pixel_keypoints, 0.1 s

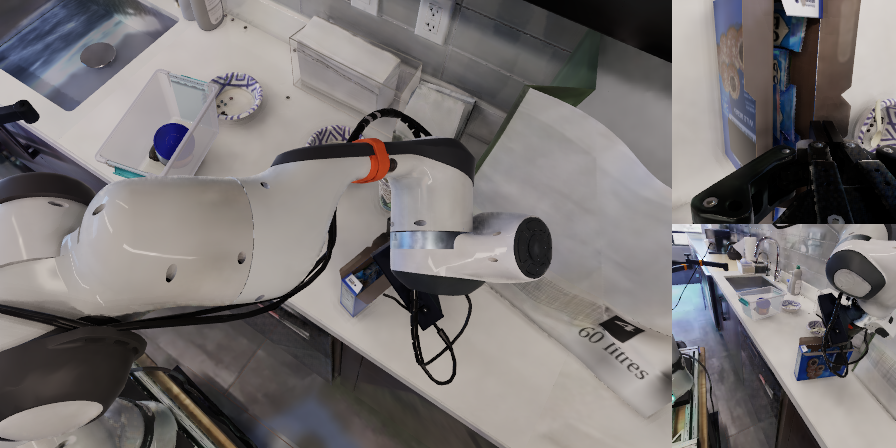R 101 39 850, -35 4 94, -55 -82 -17, 5. Camera 949, 1 -45 -89

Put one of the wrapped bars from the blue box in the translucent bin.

R590541524561550522551529521
